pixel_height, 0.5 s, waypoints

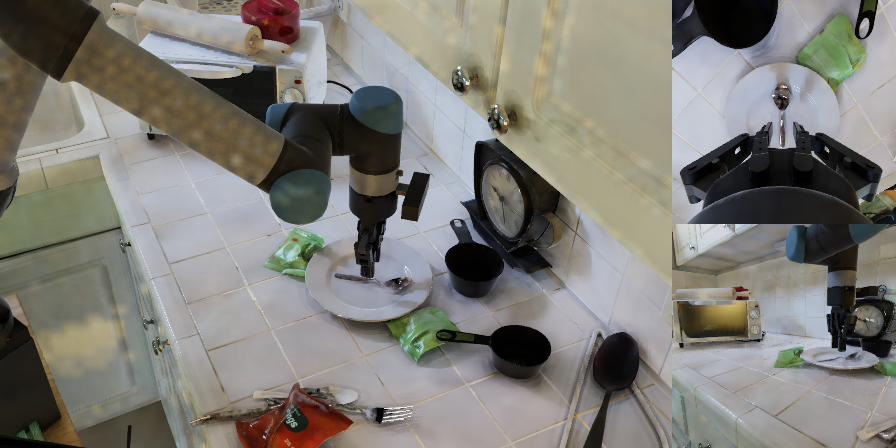R 50 843 964, -1 100 0, -27 -1 -96, 34. Camera 903, -1 62 78, 100 1 0

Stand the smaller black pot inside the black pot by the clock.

R464310083500495499501
